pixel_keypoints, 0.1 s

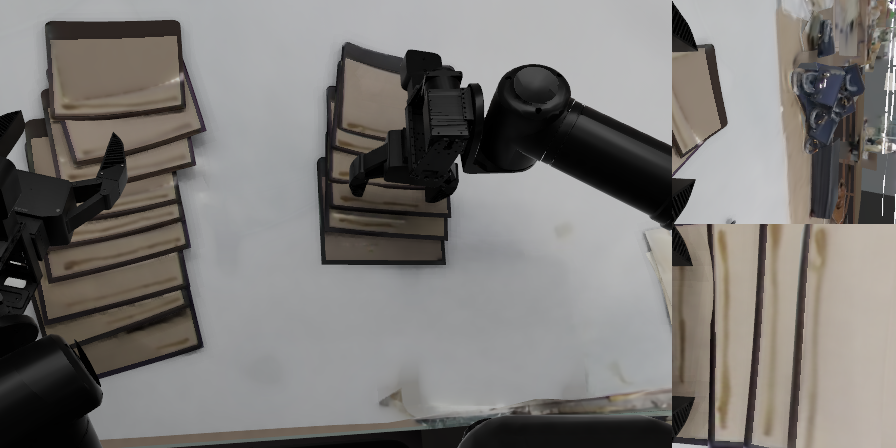R 80 -38 929, -19 39 90, 98 8 18, 94. L -284 -112 688, 12 -80 58, 97 22 10, 94. Camera 863, 19 -29 -94

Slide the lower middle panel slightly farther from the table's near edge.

R580393496516448496591458497
